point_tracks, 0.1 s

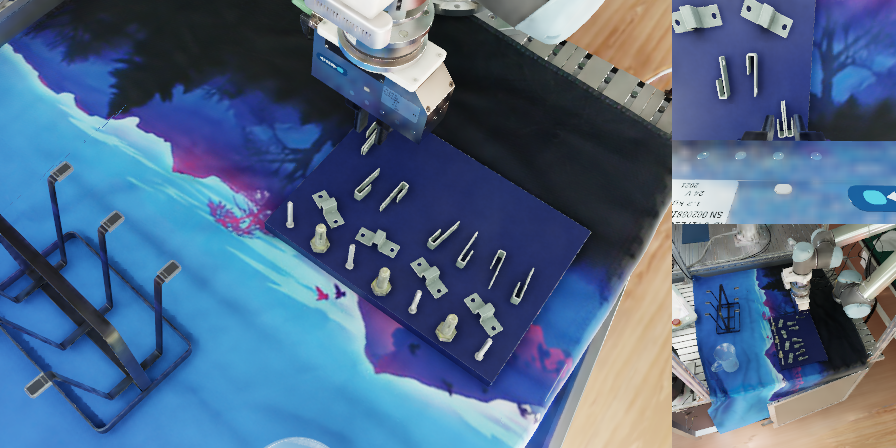R 41 -111 836, -6 49 87, -79 -56 26, 21. Camera 725, 5 -49 -87
0: (383.5, 58.6, 0.732)
1: (385.3, 138.2, 0.831)
2: (357.2, 119.9, 0.842)

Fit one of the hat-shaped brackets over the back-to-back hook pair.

0: (357.0, 95.8, 0.707)
1: (358.5, 175.2, 0.805)
2: (337.5, 151.8, 0.819)
